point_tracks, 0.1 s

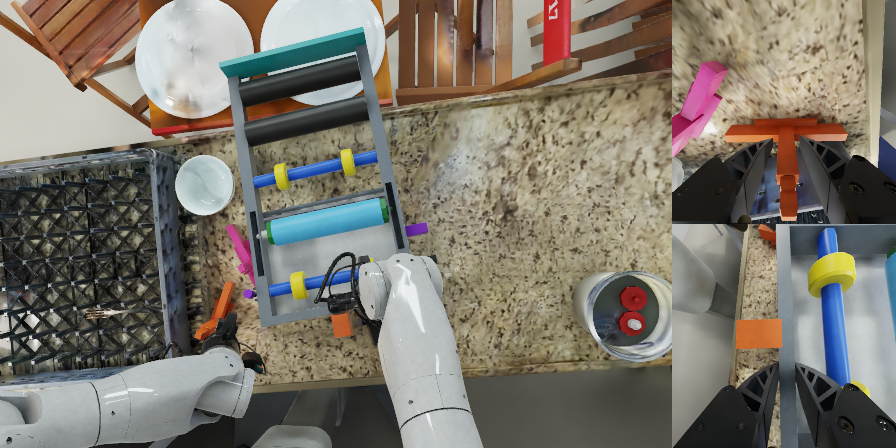R 51 148 941, -17 25 95, -16 -96 22, 16. L -240 232 1063, -20 -11 97, -32 95 4, 43. Camera 1101, -12 0 -99
0: (380.1, 296.8, 0.827)
1: (365.4, 313.9, 0.937)
2: (362.0, 294.4, 0.945)
10: (220.0, 355.9, 0.947)
11: (216.3, 349.4, 1.065)
12: (225.6, 321.1, 1.062)

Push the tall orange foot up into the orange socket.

0: (380.0, 296.9, 0.827)
1: (364.7, 309.6, 0.939)
2: (362.8, 298.8, 0.943)
10: (220.7, 356.6, 0.947)
11: (217.0, 350.3, 1.065)
12: (226.6, 321.7, 1.063)
